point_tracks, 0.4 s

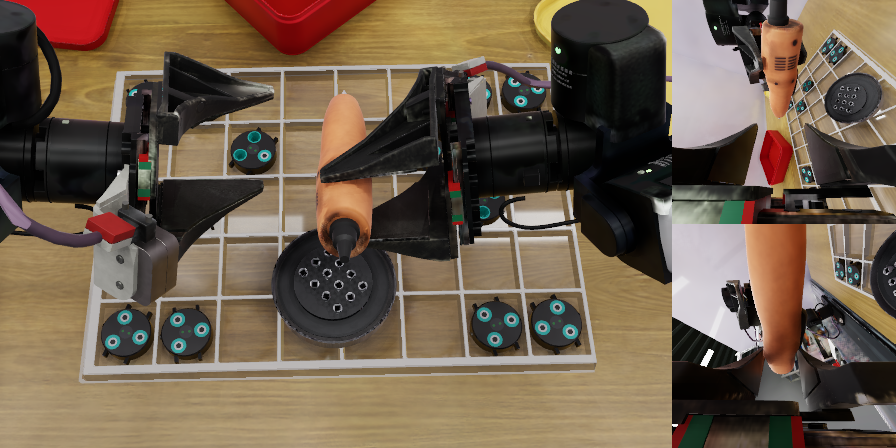R 8 -18 552, -98 8 16, 16 79 59, 50. L -62 -57 592, 98 4 21, -15 82 55, 76. Camera 698, -2 -43 -90
0: (524.1, 182.3, 0.532)
1: (338.8, 155.7, 0.531)
2: (354.6, 237.5, 0.572)
10: (83.9, 136.8, 0.567)
11: (246.8, 201.4, 0.618)
12: (258.7, 87.3, 0.565)

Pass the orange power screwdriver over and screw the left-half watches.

0: (527.2, 176.3, 0.524)
1: (343.8, 173.4, 0.533)
2: (349.9, 207.2, 0.551)
10: (83.8, 130.4, 0.567)
11: (249.0, 193.6, 0.614)
12: (257.4, 86.0, 0.552)
